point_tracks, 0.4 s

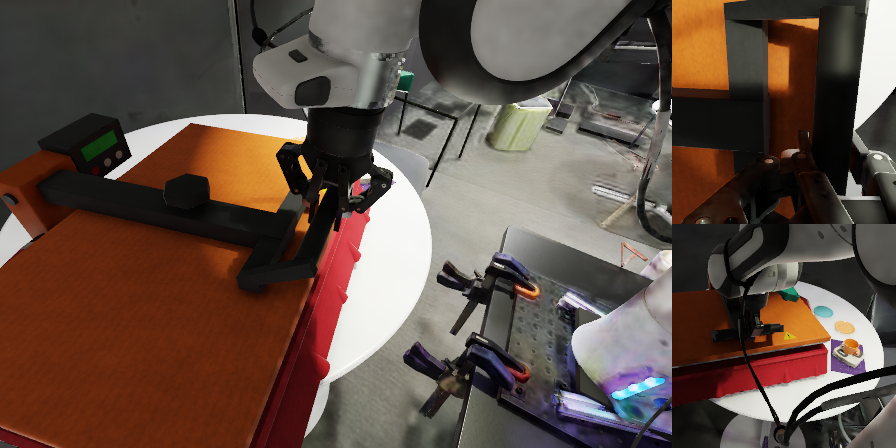R -13 -10 438, -15 71 69, 96 28 -8, 27. Camera 526, 10 -72 -69
0: (340.8, 135.0, 0.356)
1: (309.1, 211.7, 0.440)
2: (343.3, 221.8, 0.436)

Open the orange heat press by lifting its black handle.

0: (331.8, 47.3, 0.301)
1: (302.3, 154.6, 0.384)
2: (318.7, 160.2, 0.384)
